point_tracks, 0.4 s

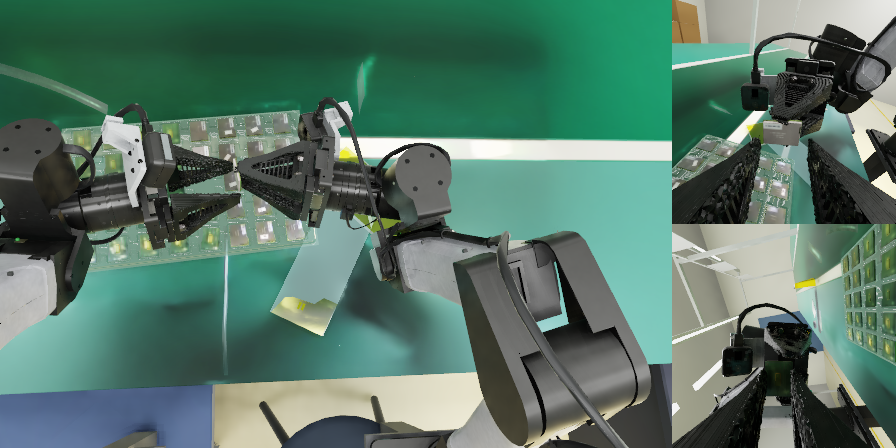R -97 -55 583, -99 -13 -12, -16 45 88, 23. L -123 -45 585, 94 -18 28, 29 85 -43, 43. Camera 712, 12 -26 -96
0: (354.3, 188.9, 0.597)
1: (248.7, 163.9, 0.564)
2: (248.2, 184.4, 0.602)
10: (111.1, 202.0, 0.551)
11: (231.2, 207.2, 0.571)
12: (219.9, 161.1, 0.598)

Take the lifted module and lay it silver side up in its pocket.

0: (353.3, 190.4, 0.599)
1: (248.0, 166.4, 0.570)
2: (247.6, 184.1, 0.601)
10: (110.1, 198.6, 0.546)
11: (231.4, 204.2, 0.566)
12: (219.6, 155.9, 0.592)
